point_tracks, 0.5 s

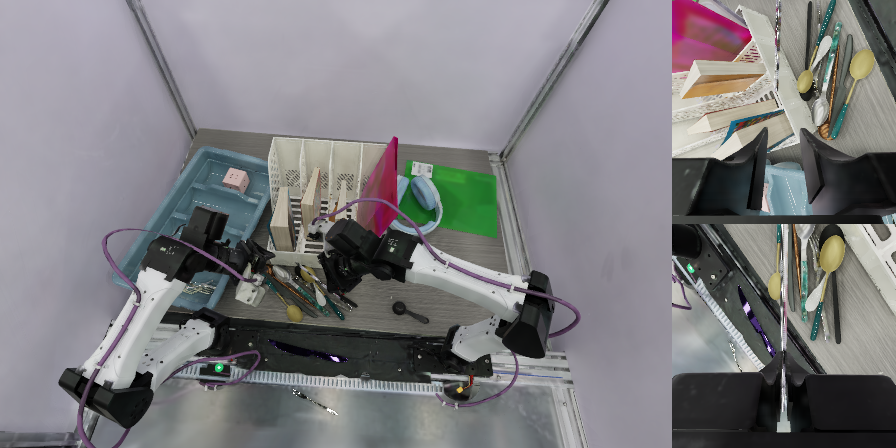R -12 147 824, -56 29 77, 64 -44 63, 3. L -160 91 818, 74 26 62, -45 88 16, 32. Camera 978, 2 -51 -86
0: (362.6, 278.0, 0.731)
1: (327.6, 289.2, 0.817)
2: (334.0, 283.8, 0.831)
10: (219.3, 252.0, 0.744)
11: (263.2, 272.5, 0.823)
12: (272.5, 253.4, 0.814)

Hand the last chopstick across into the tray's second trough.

0: (350.7, 268.1, 0.739)
1: (315.0, 282.3, 0.818)
2: (319.9, 277.3, 0.832)
10: (219.3, 252.0, 0.744)
11: (263.2, 272.5, 0.823)
12: (272.5, 253.3, 0.814)
